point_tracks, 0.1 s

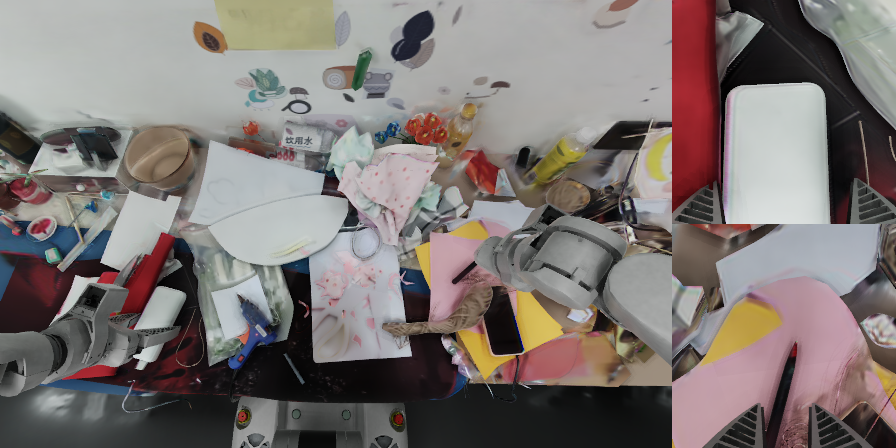R 320 77 675, 19 11 97, 80 55 -22, 29. L -385 215 686, 7 14 99, 96 26 -10, 85. Camera 743, 1 -39 -92
0: (507.4, 260.5, 0.558)
1: (478.1, 254.0, 0.680)
2: (499.5, 267.5, 0.669)
10: (113.0, 336.0, 0.567)
11: (177.5, 332.1, 0.680)
12: (133.3, 317.6, 0.691)

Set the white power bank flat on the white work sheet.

0: (507.4, 260.5, 0.558)
1: (477.8, 253.8, 0.681)
2: (499.8, 267.8, 0.669)
10: (112.5, 335.9, 0.567)
11: (170.7, 330.0, 0.682)
12: (138.9, 319.5, 0.690)
